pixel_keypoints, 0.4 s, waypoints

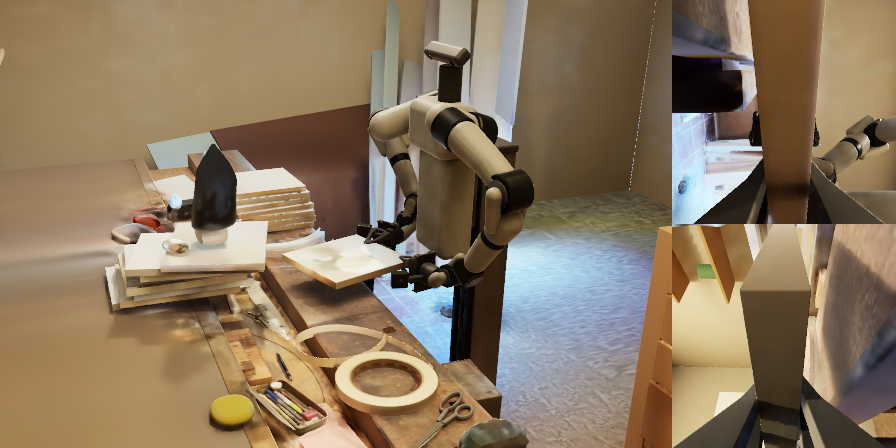R 89 62 2109, -67 23 -71, -2 95 32, 19. L 181 101 2001, -57 -27 78, 2 -95 -32, 19. Camera 913, 0 -94 -34

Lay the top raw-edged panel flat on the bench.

R556528500532543501532553499 L600592504569564504570574502
